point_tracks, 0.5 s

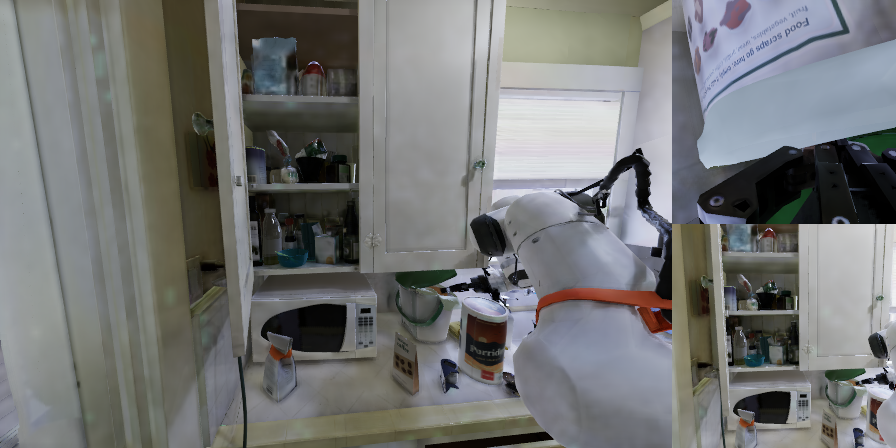R 473 291 924, -83 32 46, -55 -26 -80, 0. Camera 593, -1 -99 -11
0: (474.8, 285.3, 0.868)
1: (444.2, 290.4, 0.932)
2: (443.5, 290.4, 0.916)

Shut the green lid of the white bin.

0: (474.7, 285.6, 0.870)
1: (444.4, 290.6, 0.941)
2: (443.1, 290.4, 0.908)
